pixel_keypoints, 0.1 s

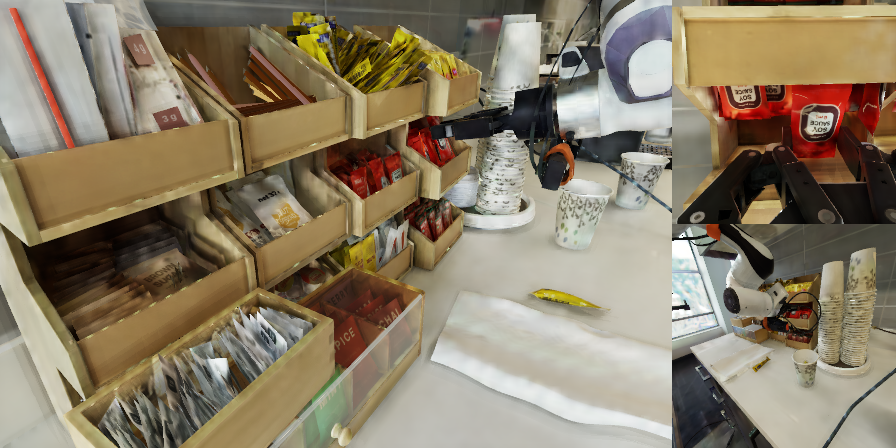R 175 -155 672, -83 2 56, -52 35 -78, 44. Camera 375, -2 -91 -42

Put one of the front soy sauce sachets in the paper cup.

R687327489613346490601355489
